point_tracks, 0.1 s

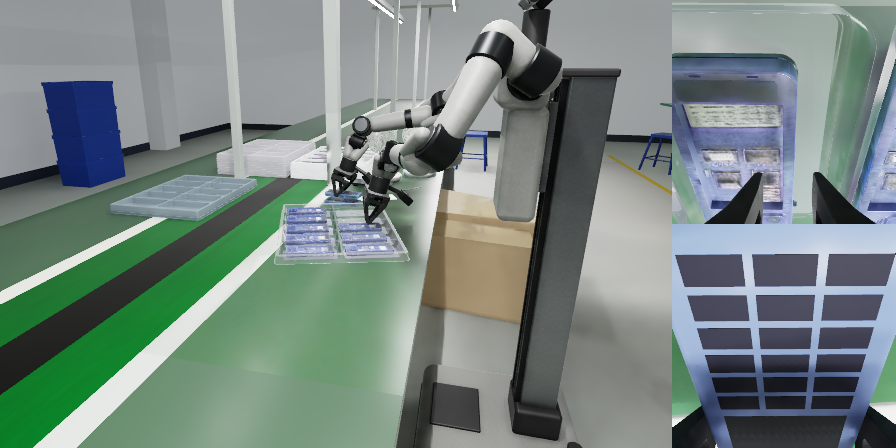R 12 -118 1689, -29 86 41, -36 30 -89, 54. L 98 -15 1390, -26 92 31, 6 33 -94, 20. Camera 477, 0 -95 -32
0: (349.4, 161.5, 1.640)
1: (342.9, 189.3, 1.722)
2: (335.8, 194.2, 1.657)
10: (380.3, 181.2, 1.354)
11: (369.6, 221.1, 1.372)
12: (367.9, 216.8, 1.409)

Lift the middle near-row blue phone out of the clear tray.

0: (349.3, 161.3, 1.642)
1: (340.8, 190.4, 1.706)
2: (337.6, 192.5, 1.676)
10: (380.3, 181.2, 1.354)
11: (369.6, 221.1, 1.371)
12: (367.9, 216.7, 1.410)
